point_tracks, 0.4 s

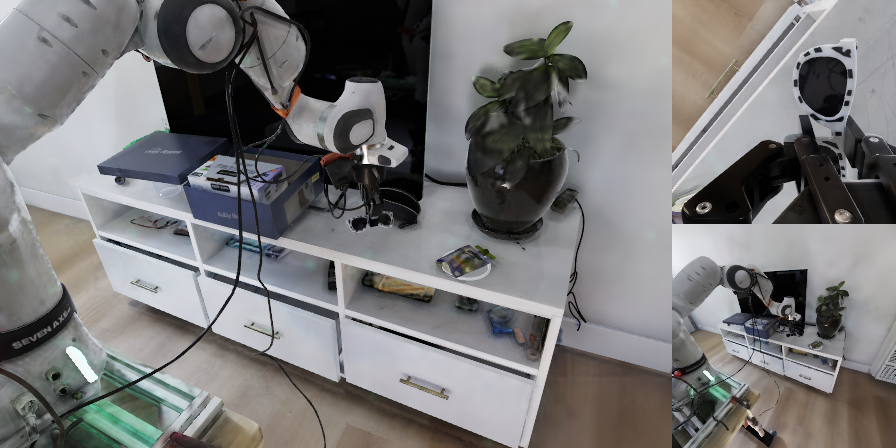R 89 -14 1136, 9 82 56, -22 -53 82, 25. Camera 700, -7 -84 -54
0: (369.6, 175.7, 1.068)
1: (374.5, 223.2, 1.117)
2: (369.2, 213.6, 1.154)

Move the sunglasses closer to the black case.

0: (371.7, 167.4, 1.086)
1: (374.2, 210.9, 1.150)
2: (375.0, 206.3, 1.165)
